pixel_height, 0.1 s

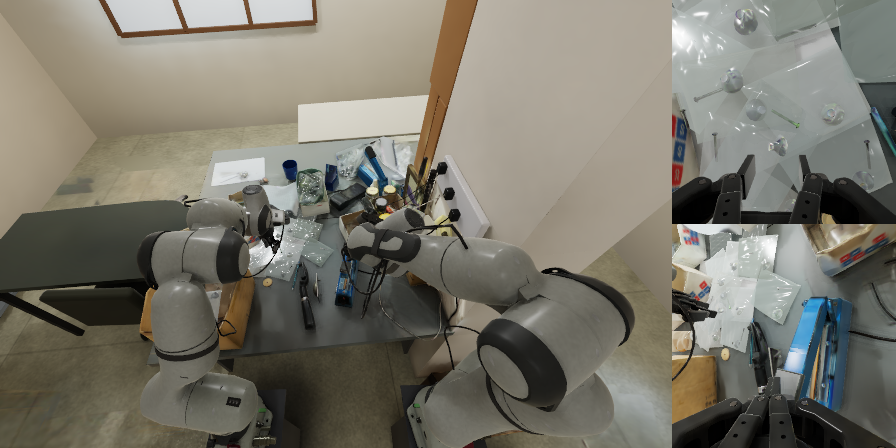R 20 860 559, -47 85 23, 87 49 -5, 0. L -319 1019 722, 0 100 -1, 78 0 -63, 46. Camera 1082, -3 77 64, 100 3 0

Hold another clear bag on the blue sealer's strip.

R349258223500500500499 L272248058500500500501
